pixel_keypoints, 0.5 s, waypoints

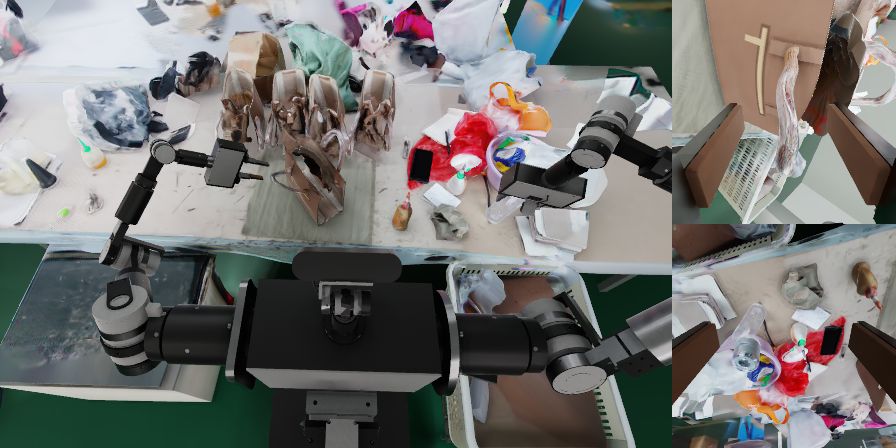R 446 -55 900, 5 21 98, -96 -26 11, 74. L -239 -172 1176, 79 7 60, 45 -74 -50, 46. Camera 1160, 0 -51 -86

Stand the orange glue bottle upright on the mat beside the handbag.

R618439706627461680596450684 L391411500429410502423431498
